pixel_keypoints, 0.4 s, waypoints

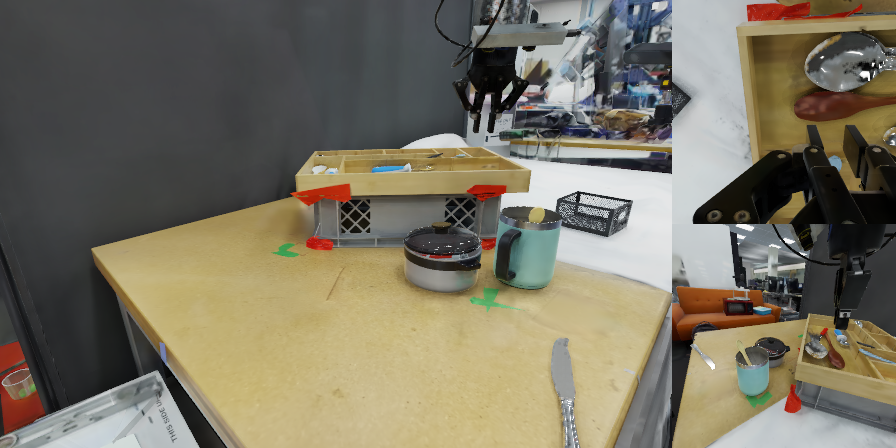R 292 -193 726, 3 89 46, -99 -2 12, 24. Camera 304, -4 -94 -34

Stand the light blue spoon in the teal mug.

R630280615631361635613361631
